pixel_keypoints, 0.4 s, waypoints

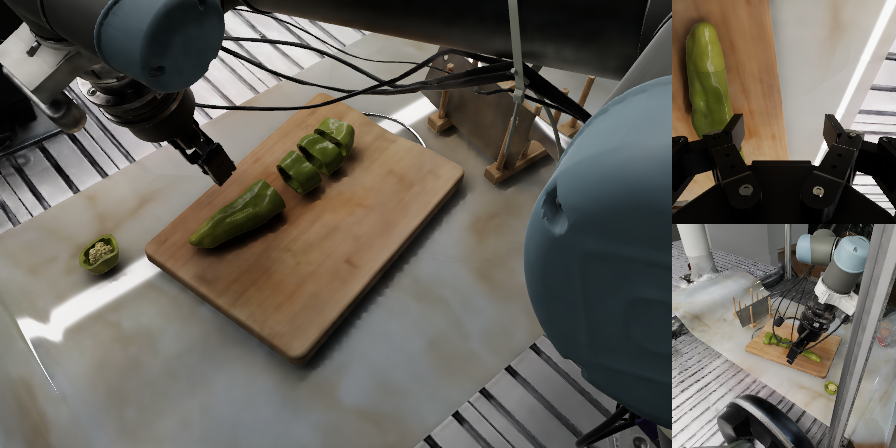R -157 -77 852, 17 34 92, -73 -58 35, 71. Camera 712, 1 -60 -80

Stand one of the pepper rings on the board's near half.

R438310548513363543452312541
